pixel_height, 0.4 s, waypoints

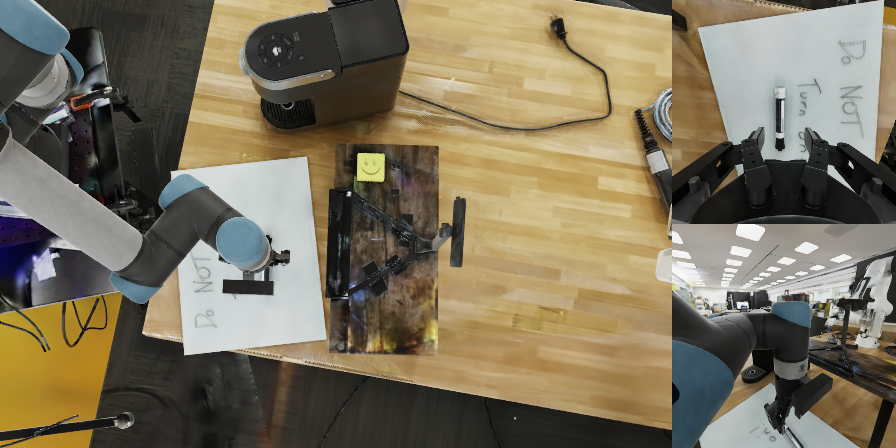R -157 1390 156, -1 100 0, -100 -1 4, 52. Camera 1479, 0 99 16, 100 0 0

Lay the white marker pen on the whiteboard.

R251258153499500499533
